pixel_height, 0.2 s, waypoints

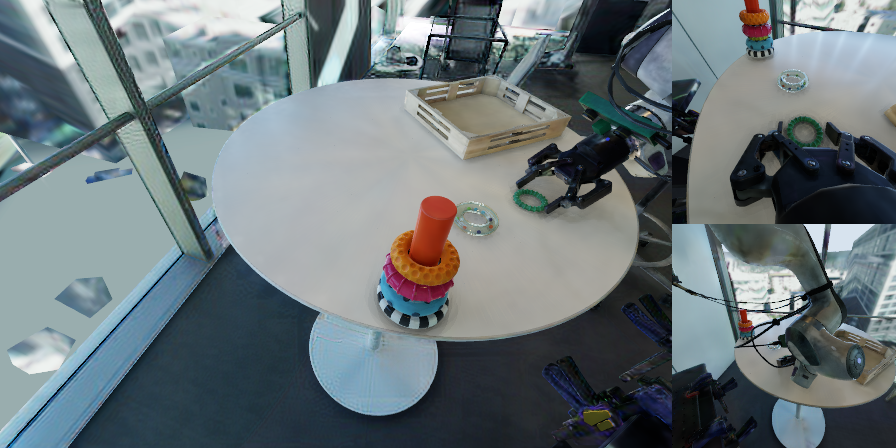R 387 422 489, -78 57 -25, -30 1 96, 76. Camera 438, 0 71 70, 100 0 0

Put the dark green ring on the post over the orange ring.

R533197015501500500501
